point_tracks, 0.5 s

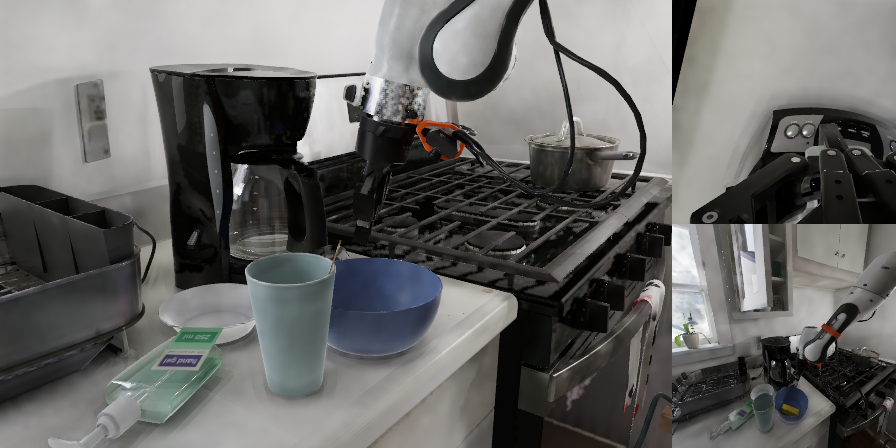R 38 15 824, -20 93 32, -29 26 -92, 0. Camera 334, -2 -96 -29
0: (381.5, 153.0, 0.785)
1: (364.4, 232.6, 0.833)
2: (361.0, 236.6, 0.815)

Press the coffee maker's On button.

0: (378.1, 158.0, 0.788)
1: (361.0, 236.3, 0.838)
2: (357.7, 240.7, 0.820)
